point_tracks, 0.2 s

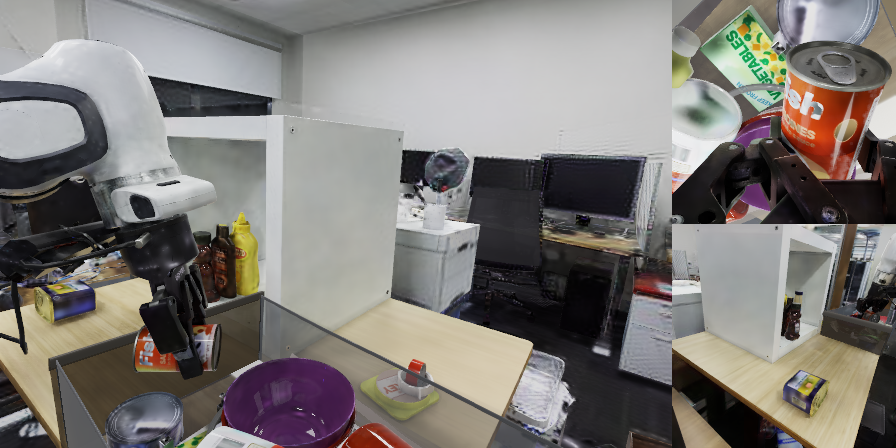R -165 155 440, 23 95 20, -16 -16 97, 54. Camera 373, 5 -98 -21
0: (164.9, 260.2, 0.416)
1: (190.1, 372.0, 0.404)
2: (203.2, 340.2, 0.476)

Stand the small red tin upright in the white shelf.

0: (150.3, 210.4, 0.416)
1: (184.2, 313.2, 0.413)
2: (185.7, 306.5, 0.445)
